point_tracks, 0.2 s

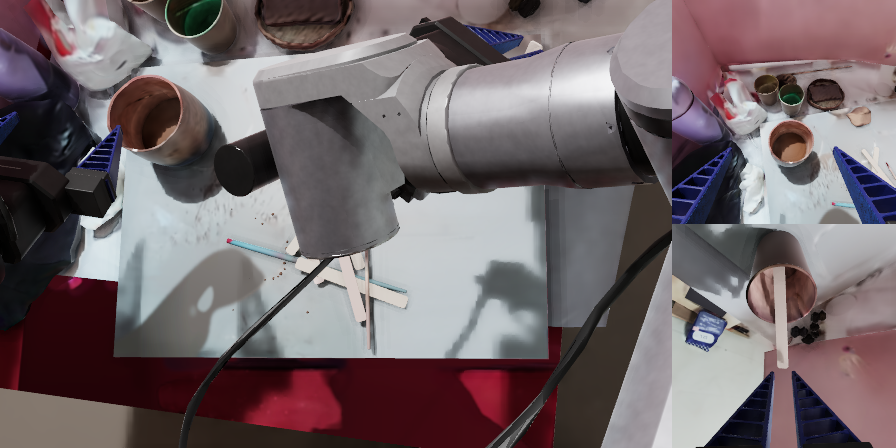R 160 -148 753, 58 -30 76, -72 -63 30, 20. L -240 -85 772, 29 -69 67, 95 14 -27, 103. Camera 859, -25 -18 -95
0: (457.8, 75.2, 0.662)
1: (542.2, 64.7, 0.747)
2: (505.7, 37.9, 0.759)
10: (-14.9, 220.8, 0.692)
11: (124.3, 135.5, 0.755)
12: (2.0, 119.3, 0.789)

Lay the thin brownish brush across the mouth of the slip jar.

0: (454.1, 74.4, 0.659)
1: (539.7, 64.7, 0.744)
2: (501.8, 36.8, 0.756)
